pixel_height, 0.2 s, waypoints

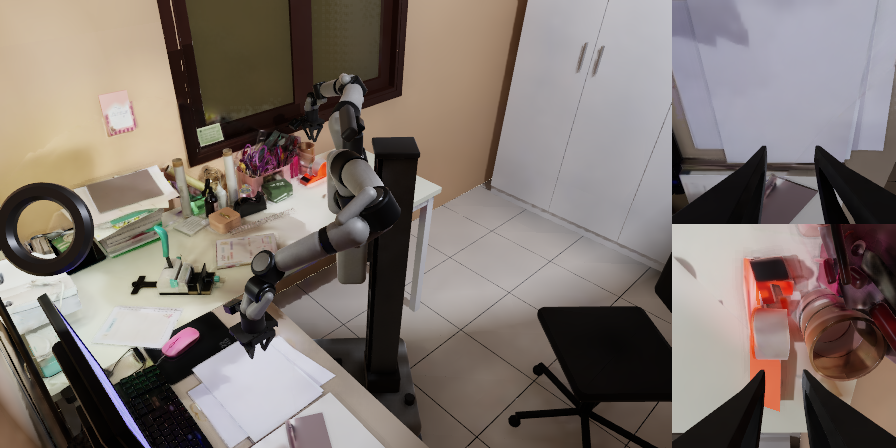R -102 916 1997, 0 100 -2, -64 1 77, 28. L -199 971 855, 0 100 0, 75 0 67, 35. Base. Camera 1111, 0 56 83, 100 0 0

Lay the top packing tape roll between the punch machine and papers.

R312138192501504500502 L257351139500500500501 B500500500
